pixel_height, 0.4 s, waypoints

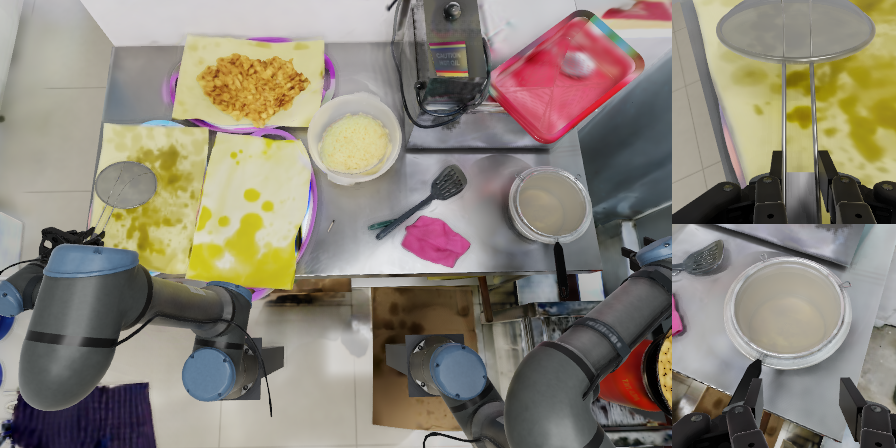R 678 931 199, -23 81 54, 92 0 40, 54. L -671 1147 284, 13 73 67, 92 16 -36, 25. Camera 1217, 0 96 26, 100 0 0

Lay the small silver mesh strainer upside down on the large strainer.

R637247287 L090227153500500500475
